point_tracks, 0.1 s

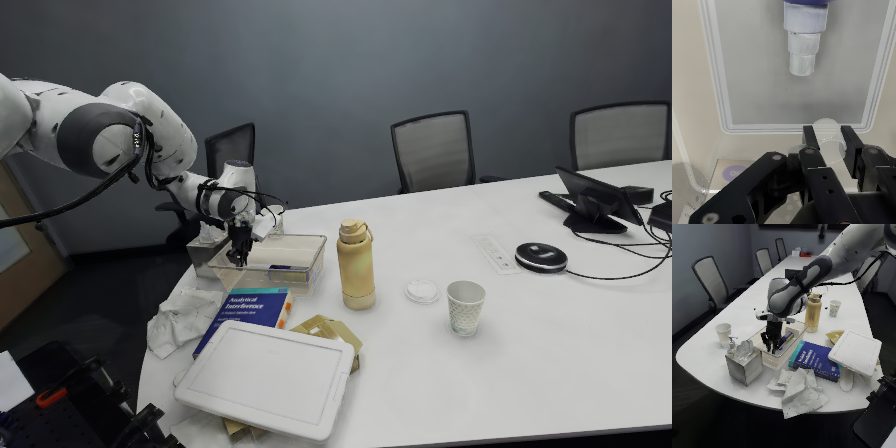R -304 131 1051, -11 86 50, -24 46 -85, 23. Camera 628, -11 -88 -46
0: (240.5, 233.3, 0.991)
1: (244.9, 261.0, 1.070)
2: (238.3, 268.7, 1.033)

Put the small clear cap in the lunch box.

0: (243.2, 237.5, 1.005)
1: (245.2, 266.2, 1.075)
2: (242.3, 269.8, 1.058)
